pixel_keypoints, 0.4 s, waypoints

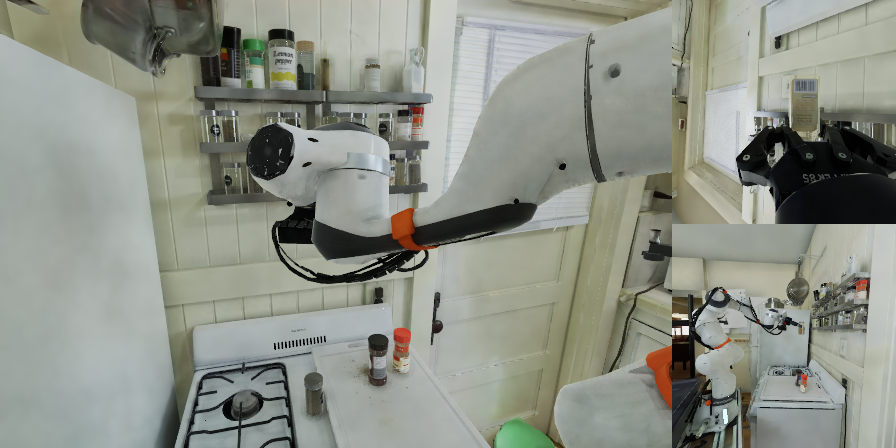R -1 -47 716, 23 13 96, -97 -2 23, 46. Camera 638, 0 -97 -23

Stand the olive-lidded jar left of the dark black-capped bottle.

R490584487514580490502579481
